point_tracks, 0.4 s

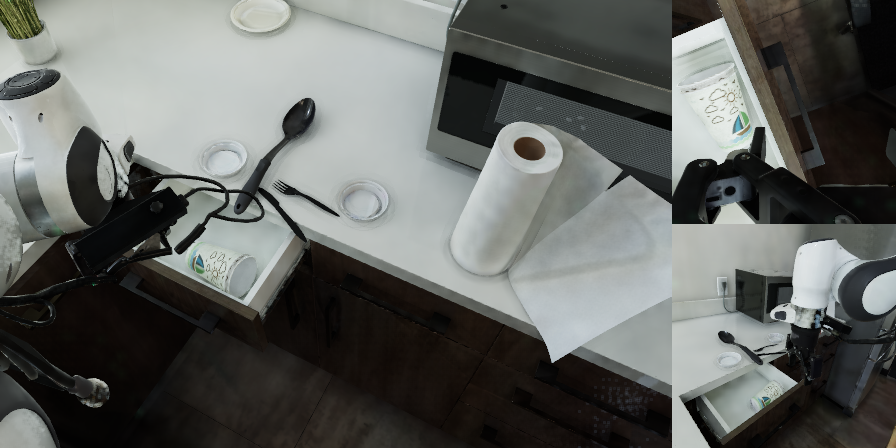R -304 60 820, 5 60 80, -75 55 -36, 88. Camera 794, 0 -58 -82
0: (110.7, 215.1, 0.724)
1: (171.2, 242.9, 0.839)
2: (109.7, 282.7, 0.800)

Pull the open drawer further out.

0: (90.8, 198.2, 0.815)
1: (138.6, 218.9, 0.940)
2: (95.5, 264.4, 0.886)
